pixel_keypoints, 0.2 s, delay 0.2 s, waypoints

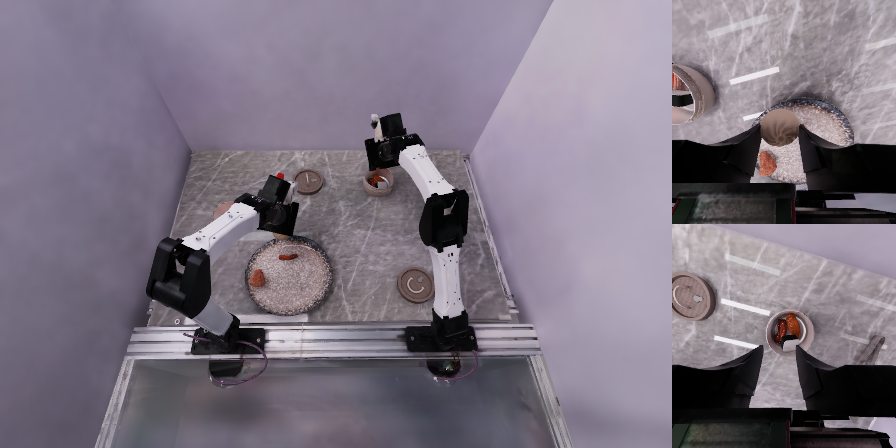R 146 -205 1082, -19 -11 97, 96 -22 16, 51. L -171 16 982, 9 7 99, 97 21 -10, 55. Camera 954, 2 -52 -86

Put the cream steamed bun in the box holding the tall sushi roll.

R548417474527424478544418477 L413487483436495487416491483
